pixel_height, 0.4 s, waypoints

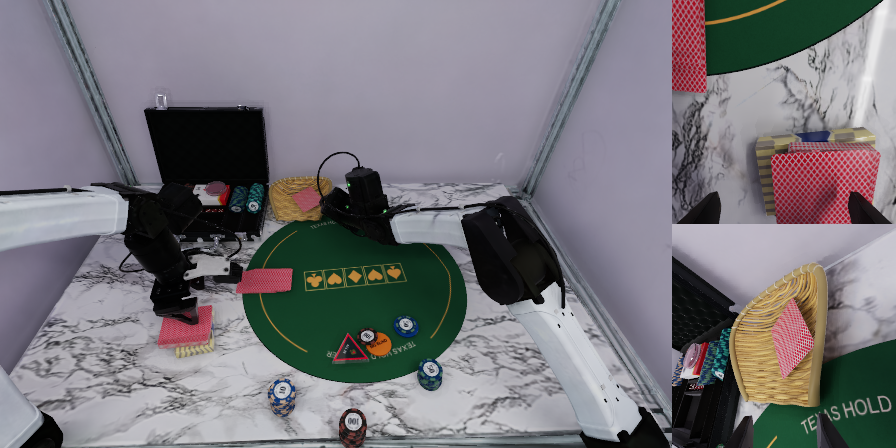R -10 561 726, -49 40 77, 72 68 11, 35. L -260 576 439, 18 98 4, 13 1 -99, 75. Camera 637, 1 65 76, 100 -1 0

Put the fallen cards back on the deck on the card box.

R329204078500500500501 L235263059497511513501
